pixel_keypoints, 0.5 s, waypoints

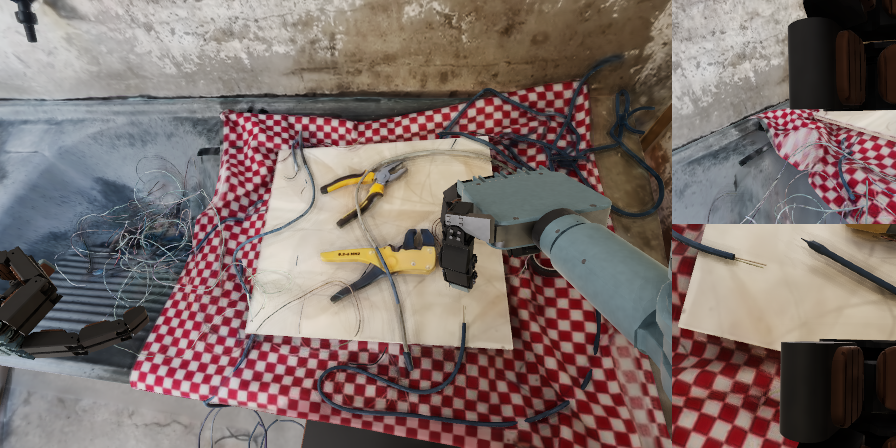R 165 46 450, 1 84 54, -36 51 -78, 82, tips -76 -63 116, -93 -150 119, -77 -177 113, -14 -82 61, 5 -92 53. L -352 67 476, 18 -70 69, 98 7 -18, 147, tips -81 47 121, -118 210 87, -92 222 82, -12 82 61, 8 92 52. Camera 604, -16 -41 -90

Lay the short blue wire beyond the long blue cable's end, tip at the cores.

R652431496635529493631599499t499500500i501501500m499498499r500500500l500500500 L163706500m500500500r500500500l500500500
